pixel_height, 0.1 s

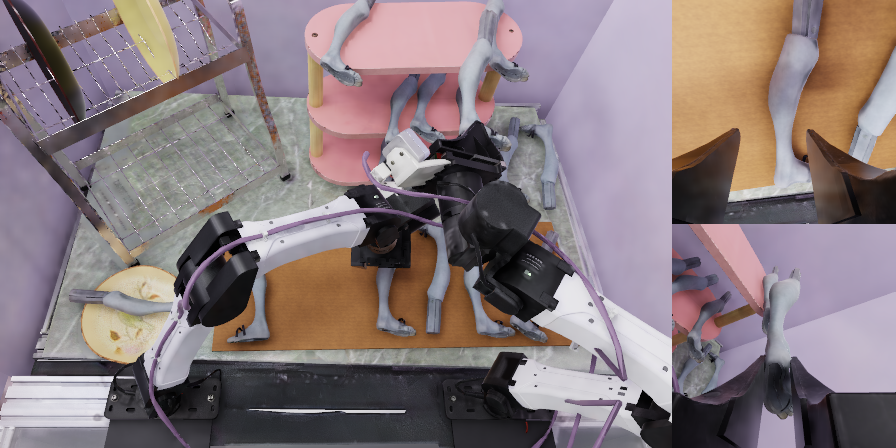R 200 513 460, -5 -9 99, 40 -92 -7, 20. L 109 854 428, 12 92 37, 99 -10 -8, 56. Camera 944, 2 86 52, 100 -3 0

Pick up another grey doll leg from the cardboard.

R460110433496495501480 L402248089526499496500
